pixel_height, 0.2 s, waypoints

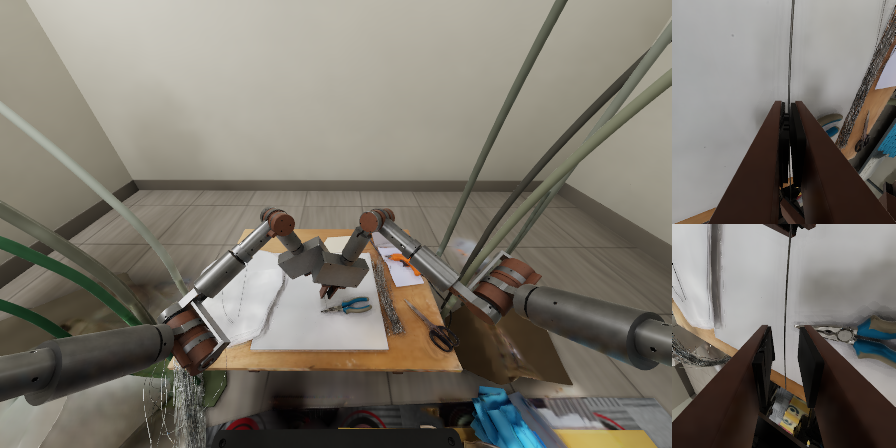R -31 605 433, -41 90 -10, 88 43 20, 18. L -54 617 505, 43 90 2, 89 -43 15, 3. Base. Camera 699, 0 61 79, 100 0 0

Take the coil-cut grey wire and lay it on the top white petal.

R326293095500500500519 L320277081500500500497 B500500500
